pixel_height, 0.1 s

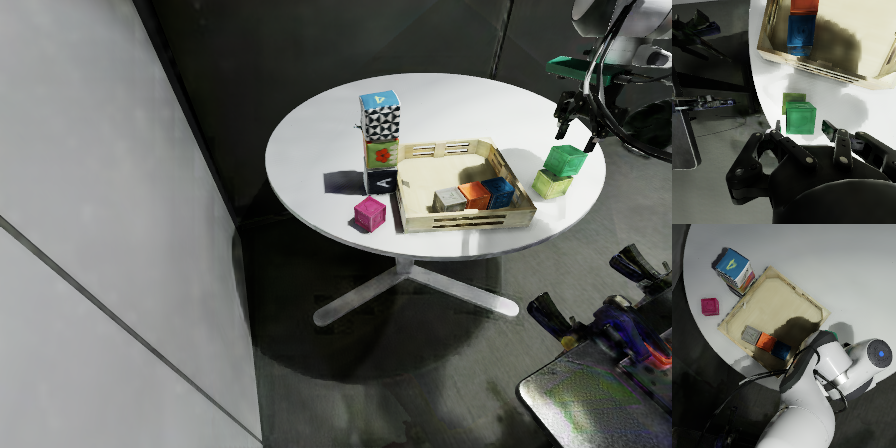R 507 448 653, -12 98 -17, -29 13 95, 74. Camera 568, -6 71 70, 100 9 0

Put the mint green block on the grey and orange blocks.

R566154093503500500499
